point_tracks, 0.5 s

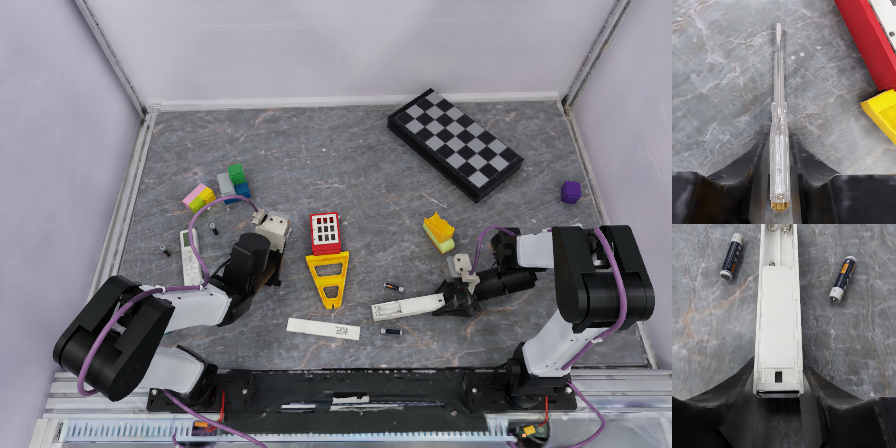R 207 167 976, -90 31 32, -11 -86 50, 29. L -133 78 1039, 25 -37 89, 95 29 -14, 13. Camera 955, -3 -49 -87
0: (493.2, 289.1, 0.937)
1: (438.0, 315.5, 0.963)
2: (432.8, 293.4, 0.988)
10: (254.0, 285.4, 0.931)
11: (282.9, 261.2, 1.036)
12: (269.0, 256.7, 1.041)

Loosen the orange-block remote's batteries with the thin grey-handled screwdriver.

0: (493.5, 287.3, 0.939)
1: (437.8, 309.6, 0.972)
2: (434.6, 296.2, 0.987)
10: (255.5, 285.2, 0.932)
11: (283.7, 260.4, 1.036)
12: (275.5, 257.5, 1.040)
